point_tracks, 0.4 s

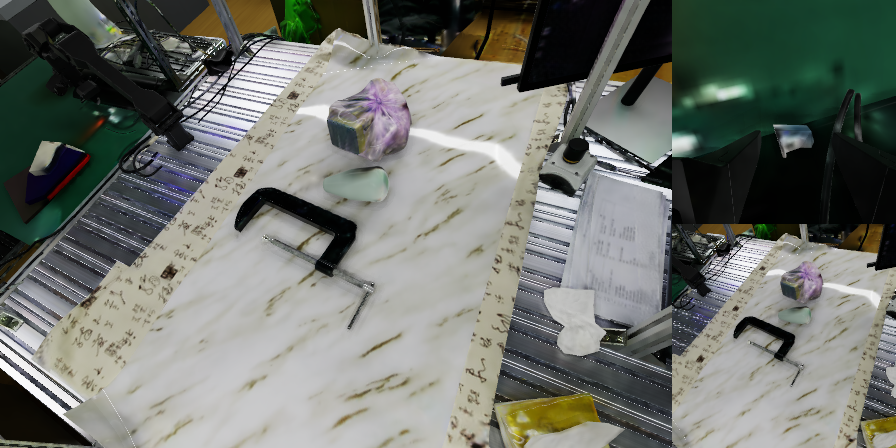R -894 -465 1317, 3 42 91, -78 -56 28, 52. Camera 686, -18 -52 -83
0: (66.6, 69.4, 1.208)
1: (95.7, 100.5, 1.307)
2: (84.0, 91.4, 1.327)

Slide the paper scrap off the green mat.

0: (68.4, 71.3, 1.214)
1: (97.2, 102.1, 1.313)
2: (85.6, 93.1, 1.333)
